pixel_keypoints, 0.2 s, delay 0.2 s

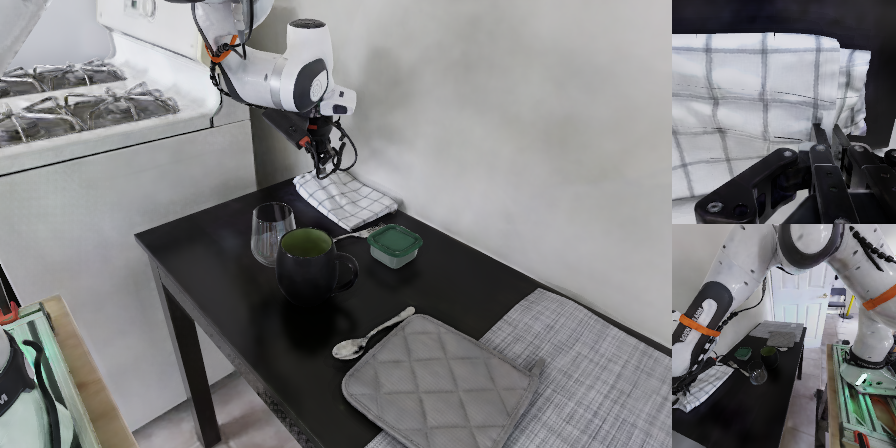R -39 -136 1042, 4 67 74, -60 -58 55, 9. Camera 507, 2 -84 -54

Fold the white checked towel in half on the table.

R477348488483414492478408487
